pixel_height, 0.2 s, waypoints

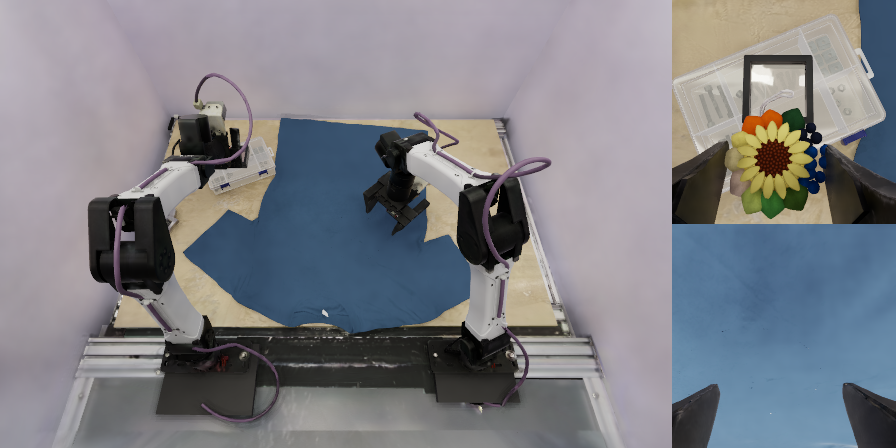R 131 789 447, 0 100 -1, 68 -1 -74, 88. L -297 724 610, 0 58 82, 100 -1 1, 65. Camera 855, 0 88 48, 100 0 0

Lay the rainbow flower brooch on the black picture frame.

R383219066500500500501 L229150121500501500459
